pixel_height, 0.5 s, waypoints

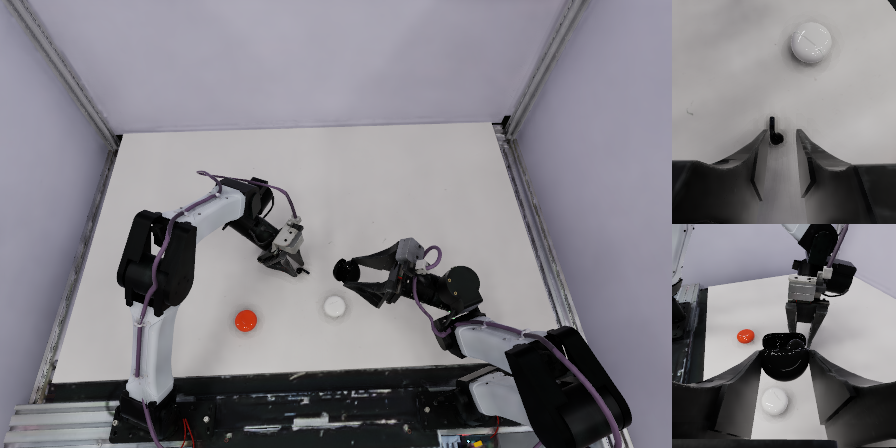R 37 732 318, -95 -11 29, 29 0 96, 49. L -89 878 395, 75 53 -39, -45 -2 -89, 28. Camera 918, 0 86 50, 100 0 0

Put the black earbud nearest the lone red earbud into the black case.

R355272186500500500458 L298269018503494499501
